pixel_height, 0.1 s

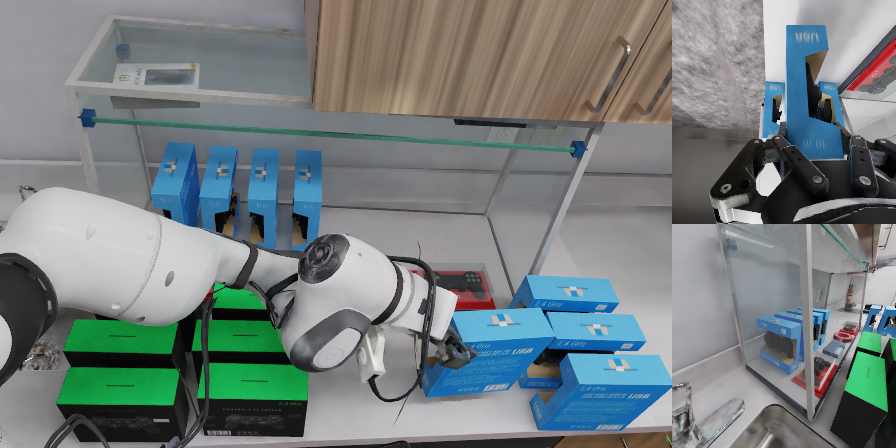R 271 704 458, 71 69 14, -19 -1 98, 56. Camera 923, 7 71 70, 100 -10 0

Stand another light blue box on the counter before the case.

R468356199500512493460
